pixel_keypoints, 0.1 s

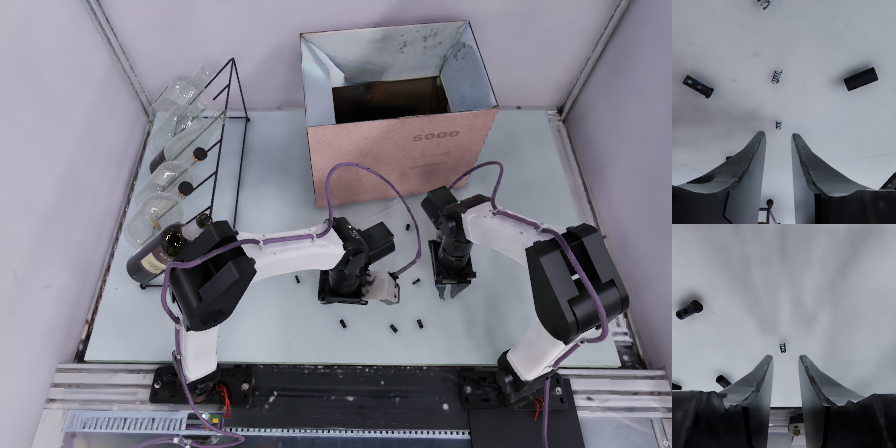R 238 144 987, 3 53 85, 100 -2 -3, 20. L -17 155 983, 2 51 86, -8 86 -51, 19. Camera 954, -3 -51 -86

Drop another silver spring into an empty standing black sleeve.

R619564510598599510617599511 L489576513491626510493596513
